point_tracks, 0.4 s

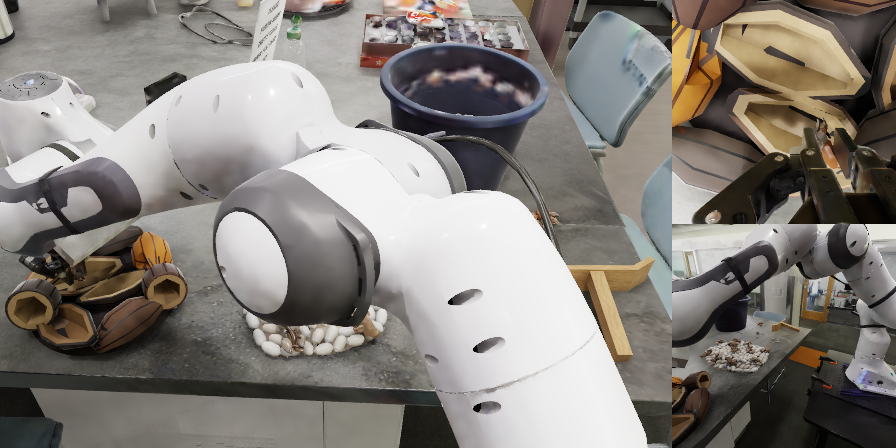R -403 74 917, -17 67 72, -54 54 -64, 20. Camera 717, 1 -76 -65
0: (60.5, 218.9, 0.831)
1: (83.9, 264.5, 0.930)
2: (62.2, 280.2, 0.904)

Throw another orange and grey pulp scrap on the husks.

0: (56.6, 207.6, 0.825)
1: (86.3, 248.9, 0.932)
2: (53.4, 272.5, 0.895)
